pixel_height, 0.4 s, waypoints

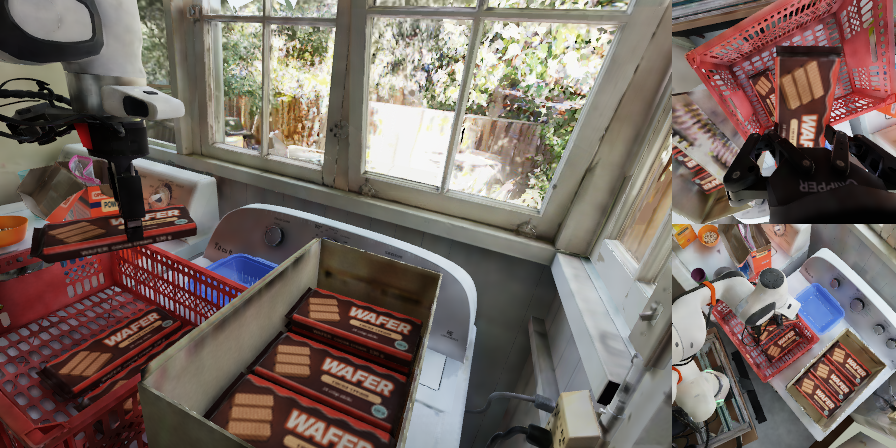R -293 235 468, 1 100 0, -59 0 81, 75. Camera 482, 4 38 92, 99 -11 0

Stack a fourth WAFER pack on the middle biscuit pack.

R214235282500560502461
